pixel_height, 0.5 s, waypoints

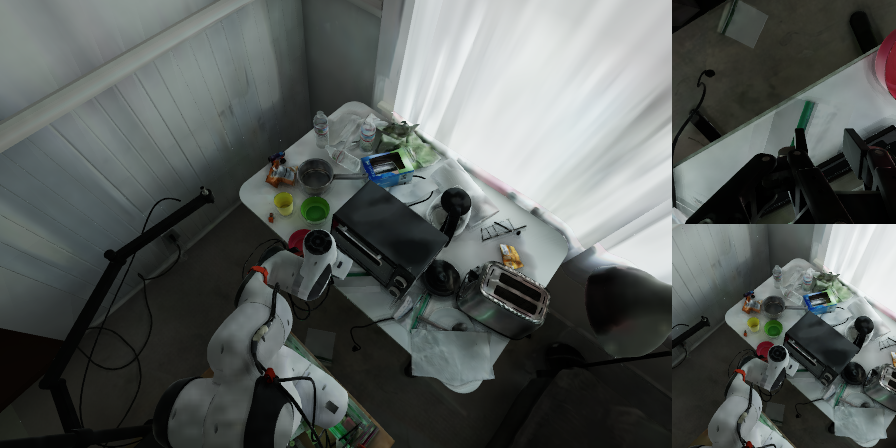R -36 1106 389, 3 99 14, -30 -12 94, 35. Camera 1268, 0 89 45, 100 0 0

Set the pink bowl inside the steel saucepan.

R302255096507526509501
